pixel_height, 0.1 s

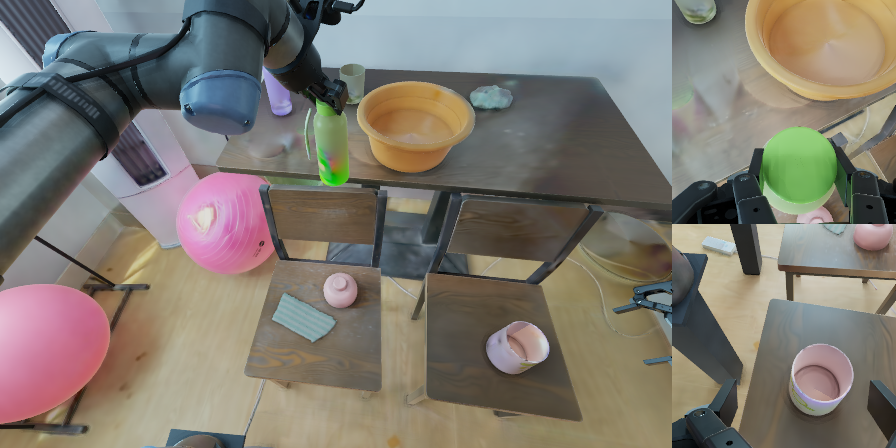R 518 590 156, -64 76 -3, -1 2 100, 87. L -29 325 523, 32 82 47, 82 0 -57, 48. Camera 914, -3 81 59, 100 4 0

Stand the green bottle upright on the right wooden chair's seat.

R628336324500500500501 L354126575499507501460
